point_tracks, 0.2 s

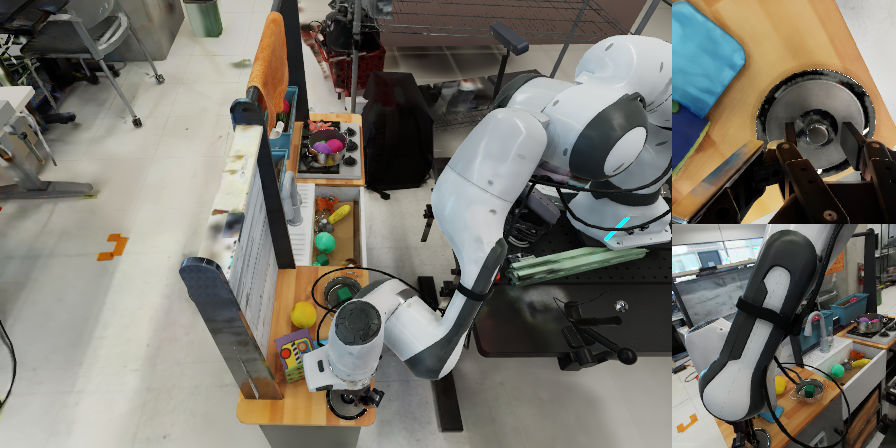R 29 367 839, -1 64 77, 85 41 -34, 42. Camera 895, 1 -64 -77
0: (351.5, 375.1, 0.747)
1: (337.2, 386.2, 0.849)
2: (361.7, 402.3, 0.829)

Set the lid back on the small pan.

0: (352.4, 374.2, 0.746)
1: (345.8, 390.6, 0.842)
2: (354.5, 396.3, 0.834)
